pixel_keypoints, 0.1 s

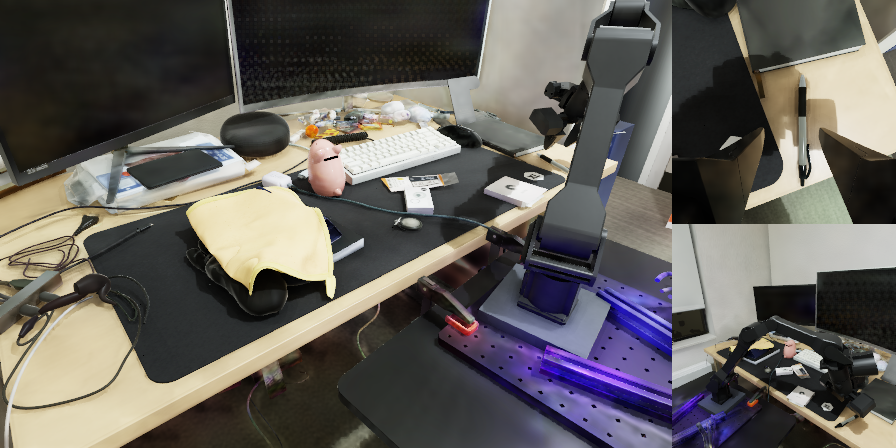R 497 -179 987, -10 60 79, 96 -15 24, 50. Camera 427, -1 -85 -52

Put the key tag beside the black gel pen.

R728313499687383493708376500
